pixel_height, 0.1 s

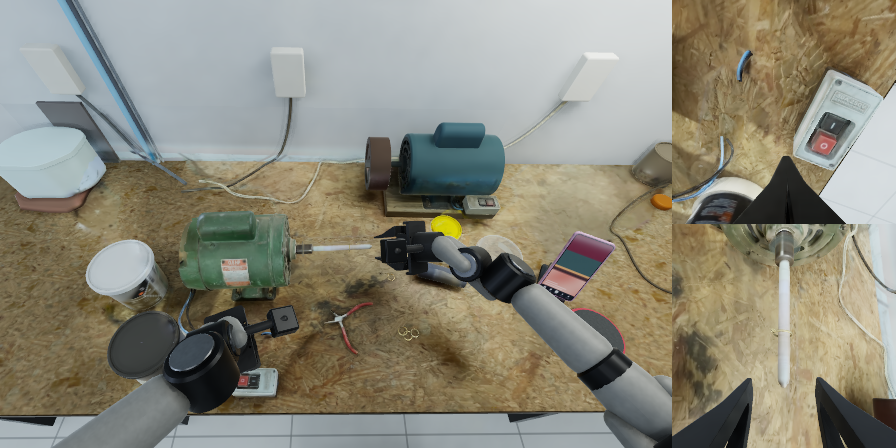R 106 577 371, -72 60 36, -7 -58 81, 40. L -156 609 166, 2 99 10, 36 9 -93, 0. Camera 721, 2 80 60, 100 -2 0

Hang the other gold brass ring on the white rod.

done
